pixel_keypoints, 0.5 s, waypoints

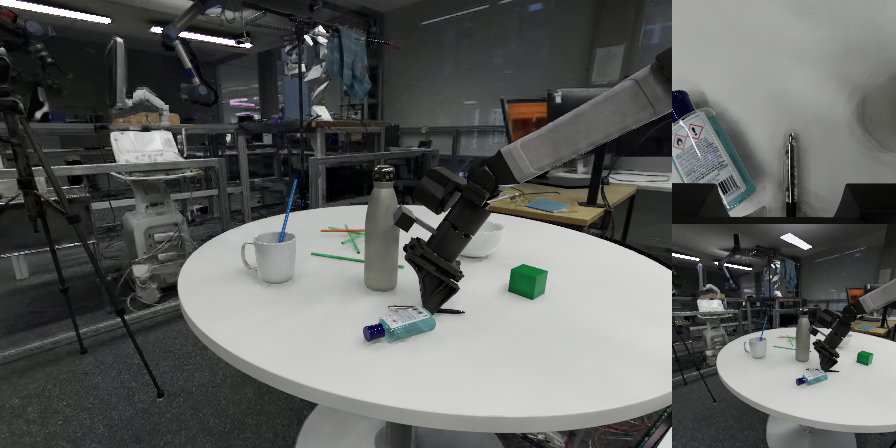R 167 147 613, -53 82 24, 14 -19 97, 30. Camera 315, -1 -97 -26

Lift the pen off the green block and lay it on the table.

R656504466609594465603567501
